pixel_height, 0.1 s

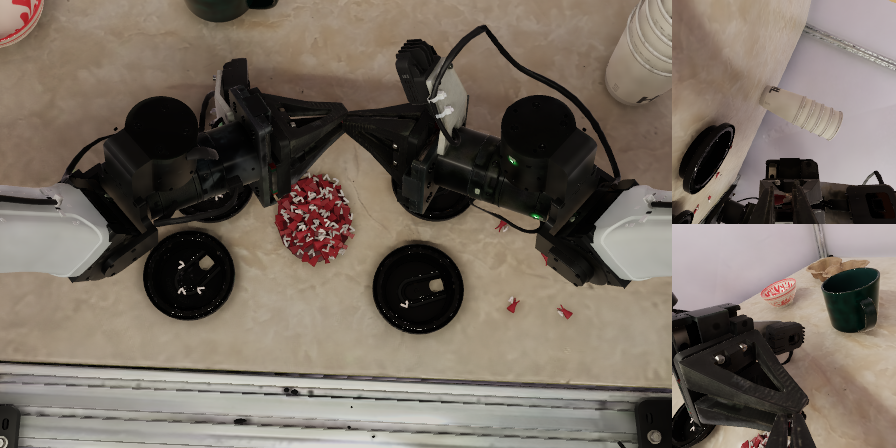R 31 750 283, -89 23 40, 46 36 81, 5. L 8 757 292, 88 20 43, 0 -91 42, 13. Camera 860, 1 97 24, 100 -1 0

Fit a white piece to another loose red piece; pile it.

R358126109500500500511 L333120102500500500496
